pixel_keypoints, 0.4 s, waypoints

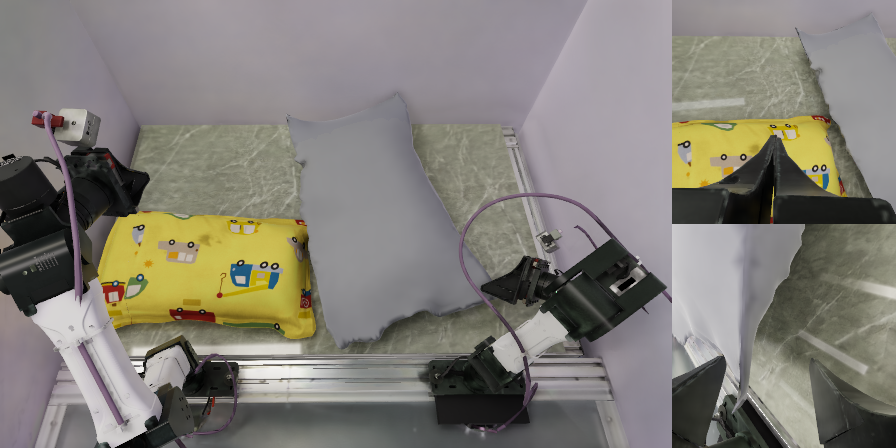R 346 136 926, -75 -26 61, 61 9 79, 68. L -310 -77 666, 22 -65 73, 97 7 -22, 0. Camera 965, 1 -51 -86

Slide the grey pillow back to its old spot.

R731626447667575461682588463 L258501500311428500301428500
